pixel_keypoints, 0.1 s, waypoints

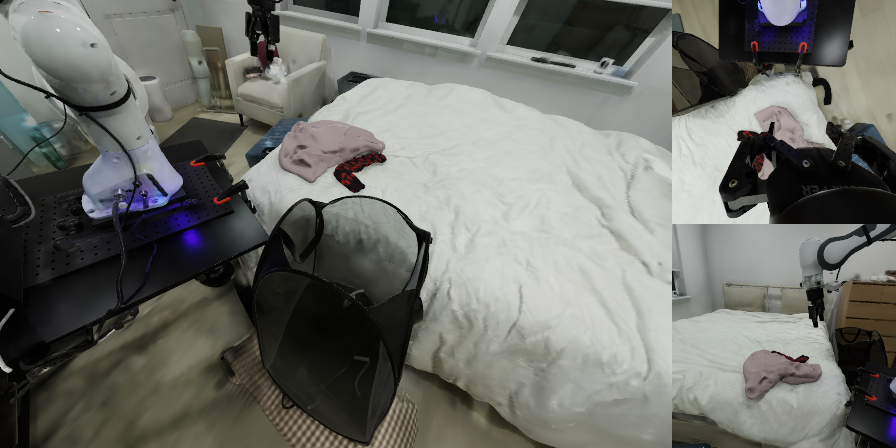R -226 -500 709, -18 81 55, -68 -51 53, 87. Camera 637, 9 -67 -74

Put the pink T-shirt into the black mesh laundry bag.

R440189542449267543431260536
